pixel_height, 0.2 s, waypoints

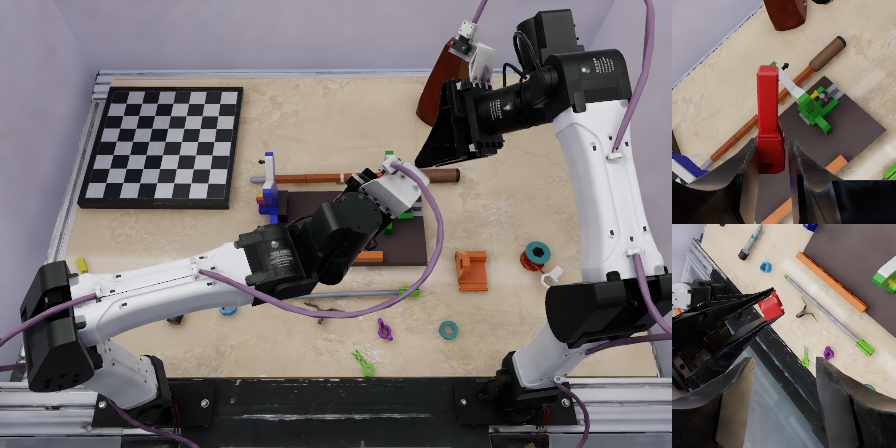R 128 621 444, -77 61 20, 61 63 48, 46. L 43 688 424, 43 31 85, 76 38 -52, 20. Camera 957, -1 88 48, 100 1 0

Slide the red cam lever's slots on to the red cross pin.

R425156346522475508501 L376193272501500496487
